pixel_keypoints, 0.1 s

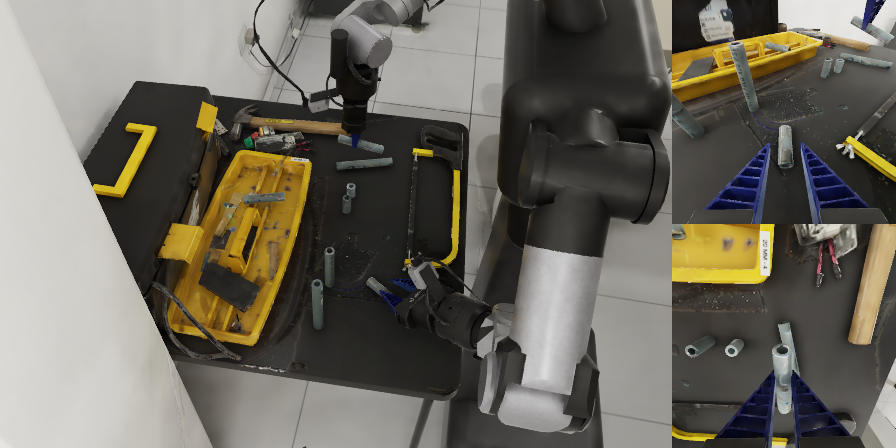R 42 -194 1418, -8 62 78, 6 -78 62, 19. L 109 128 1227, -65 -29 70, 71 -54 44, 37. Camera 1080, 1 -63 -78

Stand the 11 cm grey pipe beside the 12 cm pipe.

R530322475518388477517377472 L598628500564581501543607499
